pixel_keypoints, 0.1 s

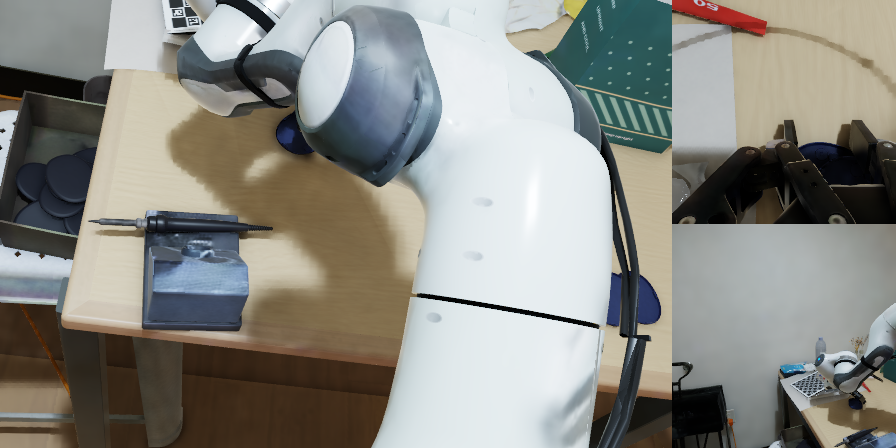R 3 -143 1134, 47 46 75, 1 85 -52, 43. Camera 867, 26 -51 -82

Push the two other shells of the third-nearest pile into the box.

R427275500471330499471379500
